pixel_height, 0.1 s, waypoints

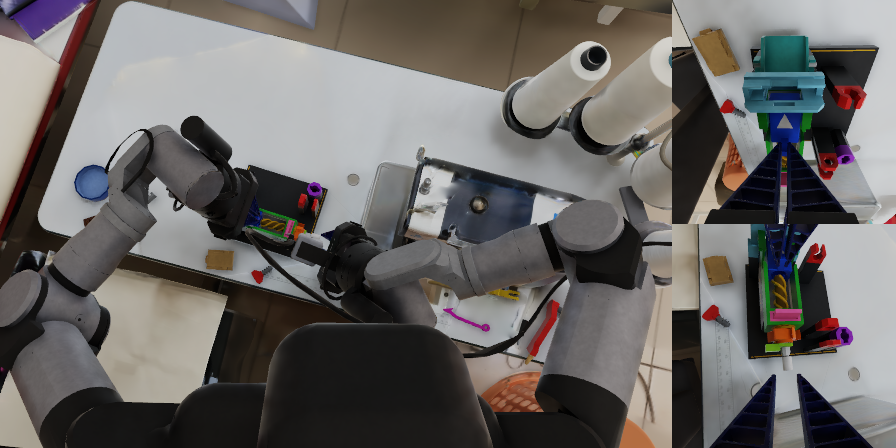R -26 1055 160, -47 79 39, 36 -23 91, 23. L -149 1047 206, 21 98 -6, 31 -1 95, 7. Camera 1159, 0 98 18, 100 0 0

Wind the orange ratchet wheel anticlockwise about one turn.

R321241102501495495499 L255217112500500500493
